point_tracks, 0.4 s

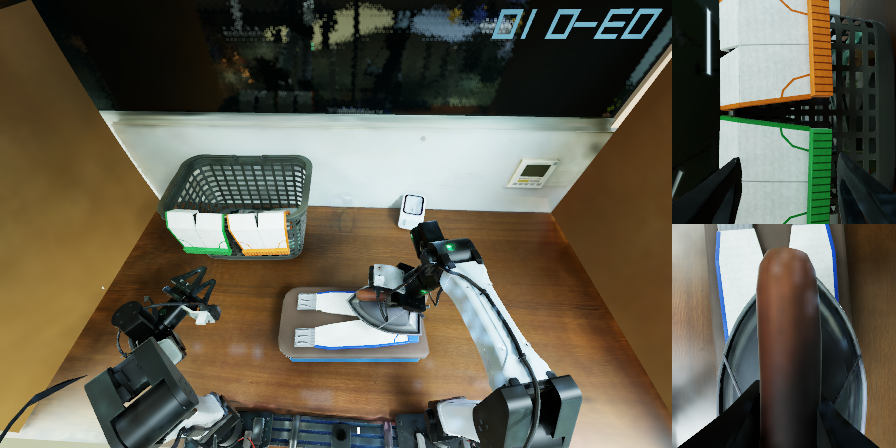R 132 183 698, -42 52 74, 11 -78 61, 29. L -343 140 756, 47 -66 59, 2 67 74, 58. Camera 862, -2 -65 -76
0: (421.1, 280.3, 0.609)
1: (390.0, 308.3, 0.684)
2: (389.9, 289.6, 0.713)
10: (169.8, 315.3, 0.685)
11: (211.6, 284.6, 0.784)
12: (201.0, 268.7, 0.727)

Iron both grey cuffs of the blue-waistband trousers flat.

0: (403.0, 293.4, 0.616)
1: (372.6, 318.4, 0.688)
2: (371.9, 310.6, 0.702)
10: (169.8, 315.2, 0.685)
11: (211.6, 284.5, 0.784)
12: (201.1, 268.7, 0.727)
